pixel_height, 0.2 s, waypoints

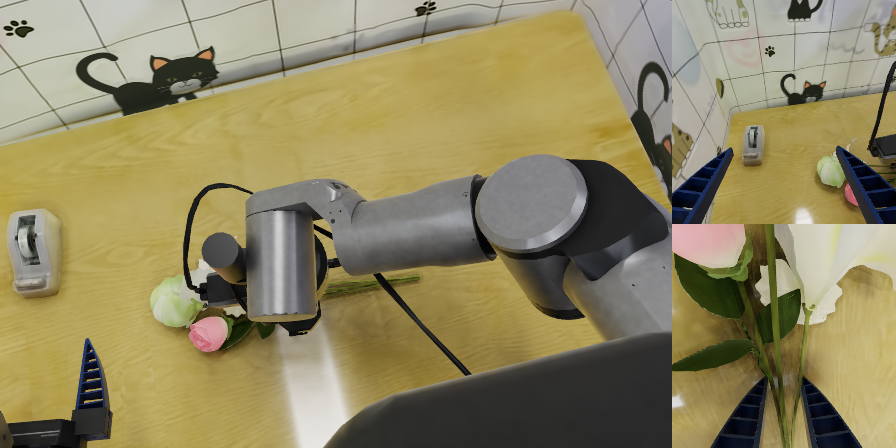R -48 909 228, -1 99 11, -12 -11 99, 29. L -307 701 108, -8 25 96, 100 0 9, 102. Camera 928, 0 94 34, 100 0 0

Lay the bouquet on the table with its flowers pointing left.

R301294017500500500471 L036358227500500500500
